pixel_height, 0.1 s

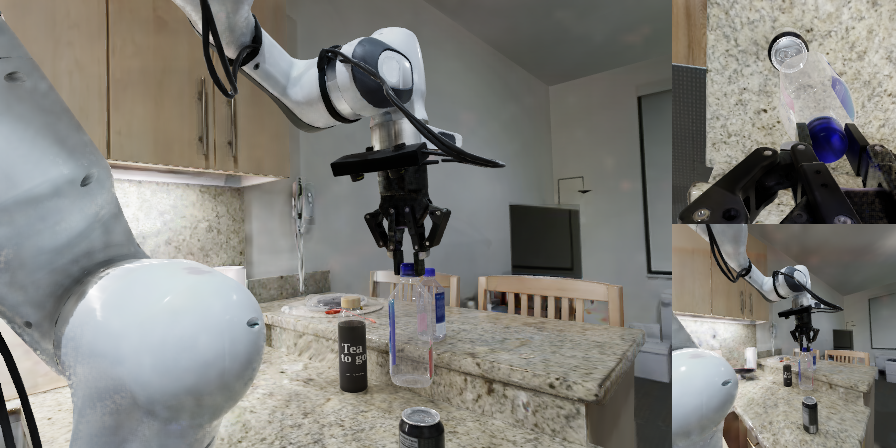R 111 55 601, 5 100 8, -79 -1 62, 30. Camera 274, 0 -3 100, 100 3 0

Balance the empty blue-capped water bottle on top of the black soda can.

R414276208501504499470
